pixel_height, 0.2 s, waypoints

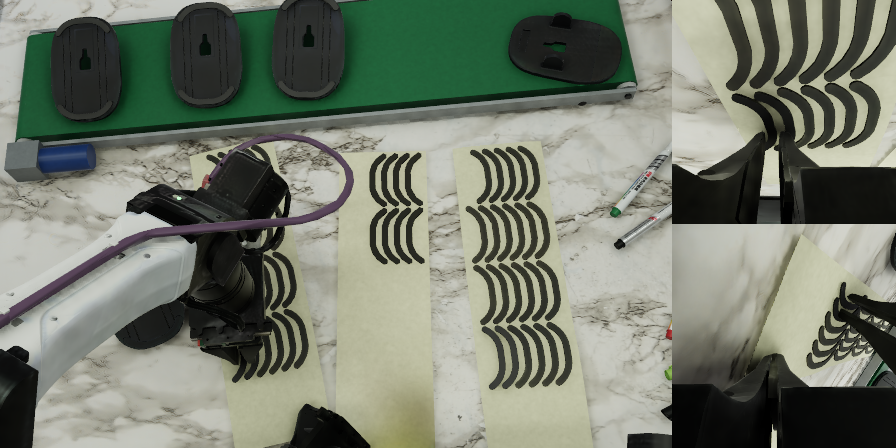R -110 838 129, -58 72 37, -52 -69 51, 0. L -179 833 208, -1 100 0, 100 1 6, 12. Camera 852, -9 92 38, 100 9 0

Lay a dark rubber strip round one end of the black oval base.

R313428004497499496500 L240349012498497500501
